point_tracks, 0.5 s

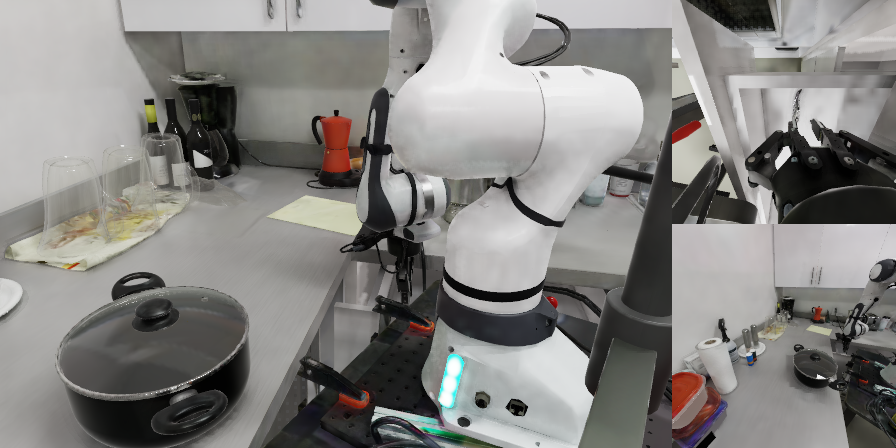R 162 166 1073, 9 93 36, 24 -37 90, 32. Camera 491, 0 -92 -38
0: (404.8, 248.9, 1.029)
1: (405.3, 302.1, 1.050)
2: (407.8, 290.7, 1.096)

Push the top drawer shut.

0: (388.4, 224.5, 0.936)
1: (386.7, 282.7, 0.957)
2: (389.0, 275.8, 0.989)
